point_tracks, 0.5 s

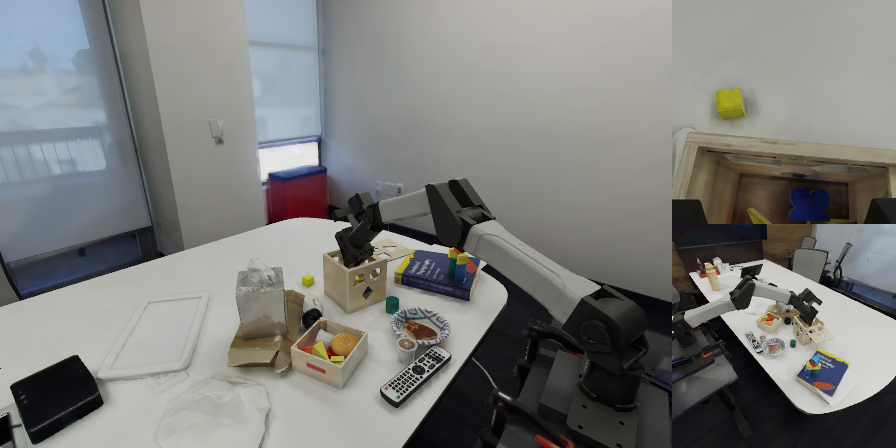R 47 130 1058, -40 50 77, 79 -23 56, 31. Camera 602, -2 -93 -36
0: (370.1, 249.2, 0.966)
1: (344.8, 269.5, 1.044)
2: (357.8, 264.4, 1.073)

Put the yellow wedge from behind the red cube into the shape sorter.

0: (377.6, 217.4, 0.911)
1: (349.7, 239.9, 0.990)
2: (363.2, 235.4, 1.019)
